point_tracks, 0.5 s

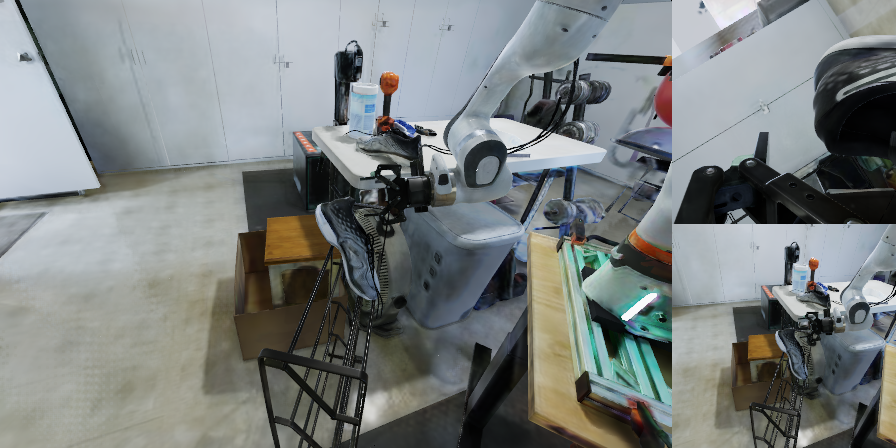R 65 -67 713, -99 10 10, 11 99 7, 87. Camera 370, 4 -83 -55
0: (409.7, 192.4, 0.701)
1: (359.4, 176.2, 0.709)
2: (363.6, 218.7, 0.716)

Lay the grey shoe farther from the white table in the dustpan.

0: (397.9, 195.8, 0.708)
1: (347.7, 181.6, 0.716)
2: (353.6, 223.3, 0.726)
